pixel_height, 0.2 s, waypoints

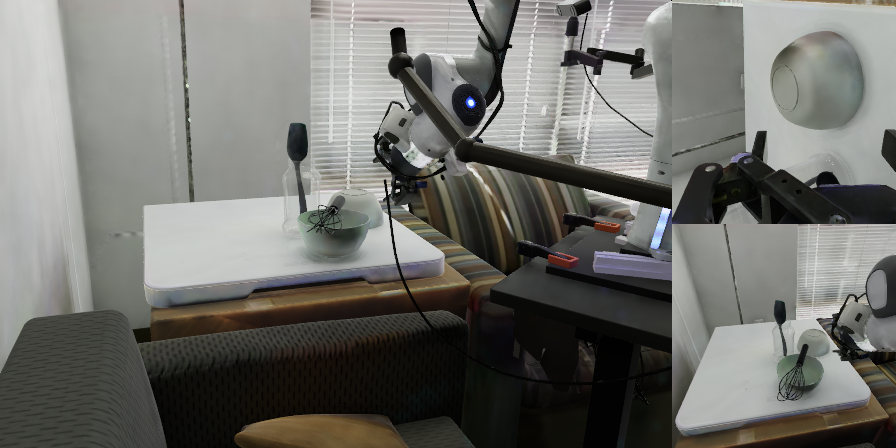R 102 275 1261, -36 55 75, 23 83 -50, 88. Camera 405, 0 28 96, 100 -1 0

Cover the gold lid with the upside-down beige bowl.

R383181130500500500499
